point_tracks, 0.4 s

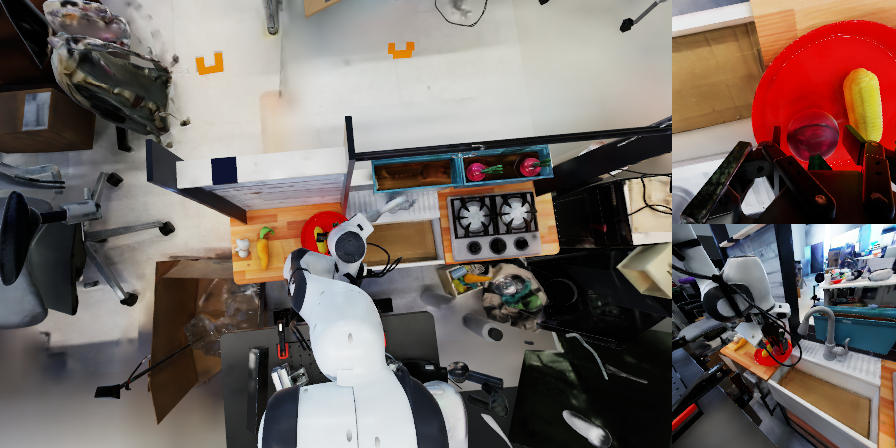R 7 40 1003, -8 -4 100, -99 -8 -8, 65. Camera 1143, 0 -9 -100
0: (341.4, 239.5, 0.883)
1: (350.7, 237.1, 1.006)
2: (325.1, 235.0, 0.999)

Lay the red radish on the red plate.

0: (341.0, 239.7, 0.881)
1: (350.7, 237.5, 1.004)
2: (324.9, 235.4, 0.998)
